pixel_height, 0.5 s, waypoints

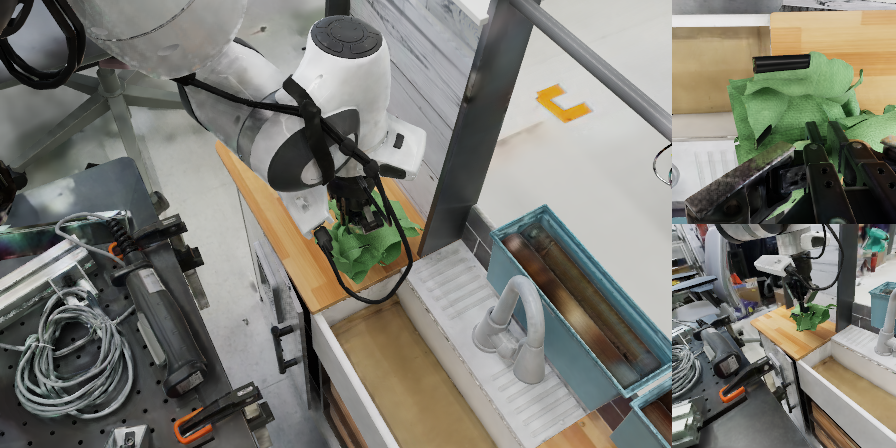R 21 734 485, 3 100 4, -49 -2 87, 11. Camera 985, 0 84 55, 100 0 0

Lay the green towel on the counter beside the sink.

R328204225497500500489
